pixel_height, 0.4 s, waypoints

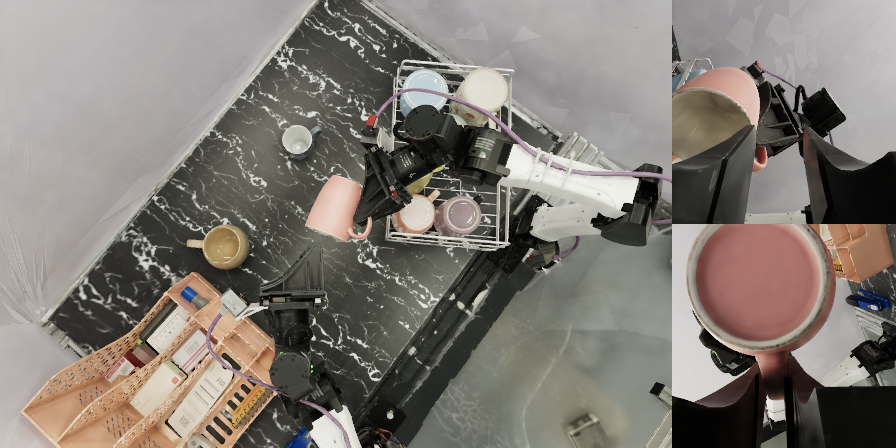R 41 758 119, -83 37 -43, 46 88 -13, 12. L -42 714 54, -4 -9 99, 13 -99 -9, 32. Camera 1057, 0 99 13, 100 0 0

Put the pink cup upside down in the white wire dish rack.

R395201311539484511488 L279251308466496516499
